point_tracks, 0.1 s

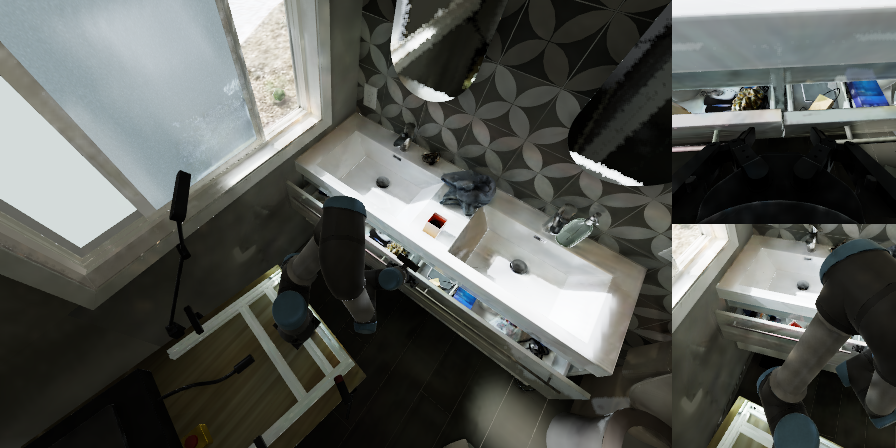R 297 212 1282, 39 7 92, 73 59 -36, 85. Camera 1109, -1 -53 -85
0: (399.3, 275.1, 1.172)
1: (394.9, 265.1, 1.301)
2: (414.5, 280.7, 1.263)

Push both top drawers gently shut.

0: (401.1, 272.8, 1.178)
1: (397.5, 262.0, 1.306)
2: (417.1, 277.5, 1.268)
